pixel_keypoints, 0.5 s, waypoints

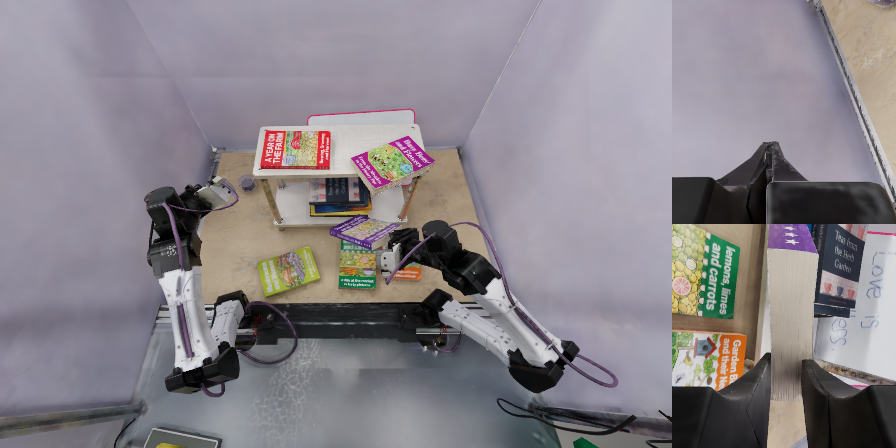R 156 38 790, -68 -18 71, -14 -92 -36, 20. L -400 -72 732, -22 -60 77, 50 61 62, 0. Camera 952, -1 -49 -87

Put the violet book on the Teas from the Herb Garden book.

R589528486548515467548506473 L341500500
